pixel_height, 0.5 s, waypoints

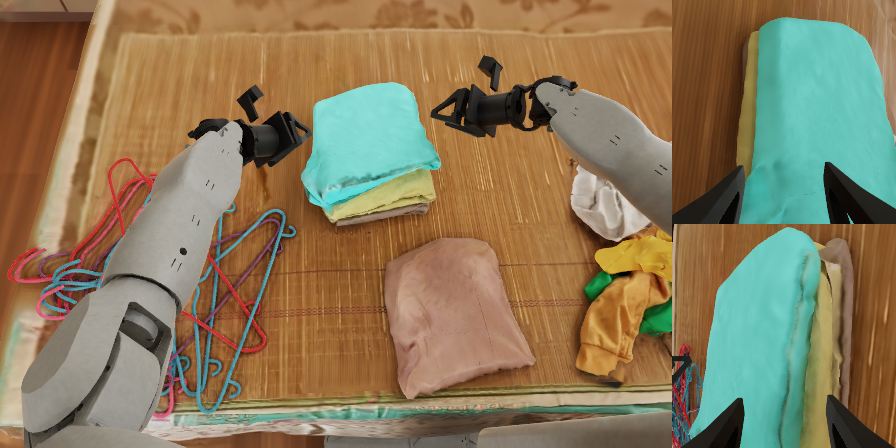R 238 773 594, -69 65 33, 71 70 9, 50. L -53 795 552, 59 64 49, 69 -71 9, 49. Base. Head 0 65. Camera 914, 3 91 42, 100 -3 0

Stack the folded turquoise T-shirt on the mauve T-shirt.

R420120112500499501501 L314137088500500500501 B500500500 E500500
